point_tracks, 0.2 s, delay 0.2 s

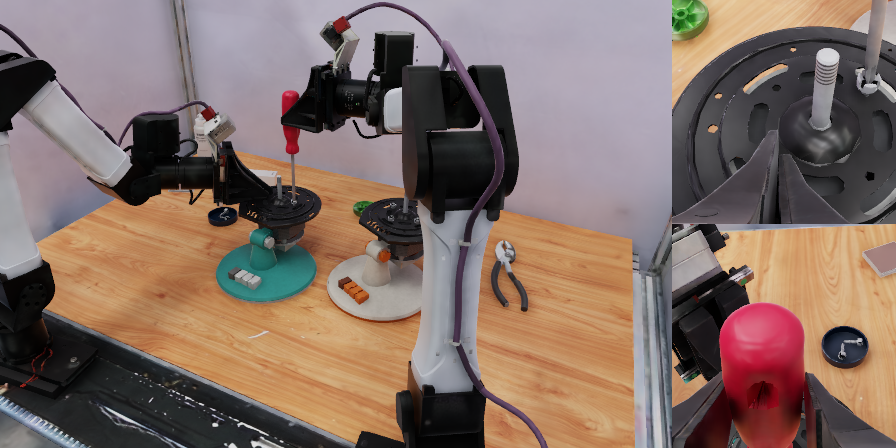R -72 -183 845, -91 -18 37, 41 -40 82, 28. L -136 -62 936, 96 -3 28, 25 52 -81, 0. Camera 585, 1 -85 -52
0: (359.9, 121.5, 0.801)
1: (285.7, 117.1, 0.825)
2: (299.6, 110.5, 0.865)
10: (194.7, 190.9, 0.902)
11: (263.1, 192.8, 0.928)
12: (261.6, 187.7, 0.944)

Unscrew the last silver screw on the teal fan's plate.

0: (360.4, 92.6, 0.770)
1: (287.8, 86.5, 0.806)
2: (293.9, 84.0, 0.822)
10: (194.6, 190.9, 0.902)
11: (263.0, 192.8, 0.928)
12: (261.6, 187.7, 0.944)
